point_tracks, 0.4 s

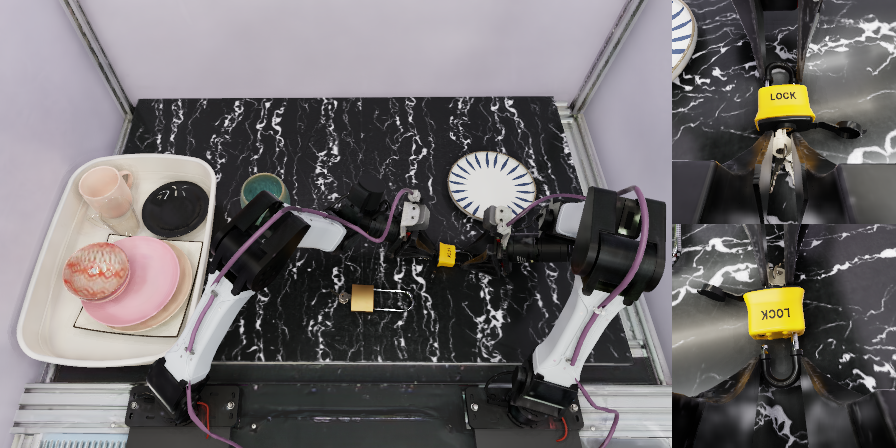R 279 70 1052, -89 3 45, 22 -84 49, 32. L 198 52 1051, 95 28 10, -21 86 -46, 18. Camera 962, -2 -51 -86
0: (528.1, 256.9, 0.998)
1: (466.6, 268.0, 1.039)
2: (468.7, 246.2, 1.065)
10: (376.0, 232.6, 1.040)
11: (428.6, 256.5, 1.043)
12: (430.7, 240.8, 1.060)

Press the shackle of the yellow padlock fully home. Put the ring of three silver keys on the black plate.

0: (528.3, 258.3, 0.997)
1: (467.6, 263.5, 1.048)
2: (468.4, 255.2, 1.057)
10: (376.0, 232.6, 1.040)
11: (429.1, 252.8, 1.047)
12: (430.2, 244.4, 1.056)
